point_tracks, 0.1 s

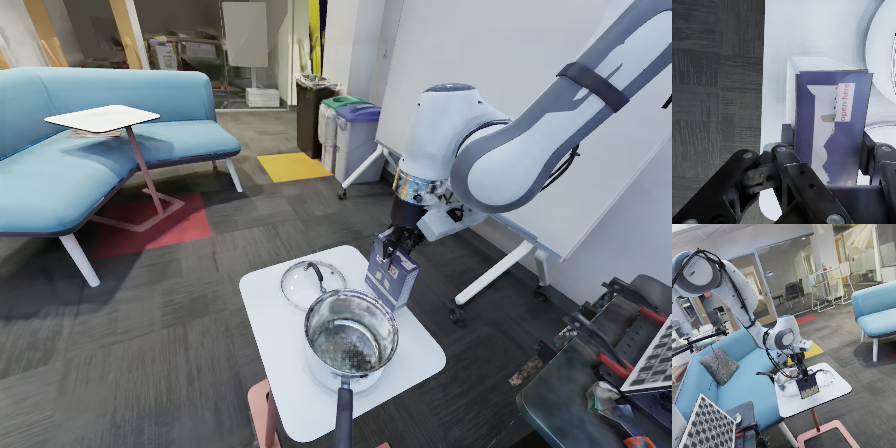R 129 81 588, -10 81 58, -84 24 -48, 44. Camera 537, 11 -81 -57
0: (409.1, 215.5, 0.518)
1: (405.6, 256.6, 0.603)
2: (383.8, 265.6, 0.572)

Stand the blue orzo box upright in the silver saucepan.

0: (420.4, 185.1, 0.456)
1: (407.2, 239.1, 0.530)
2: (397.8, 241.6, 0.520)
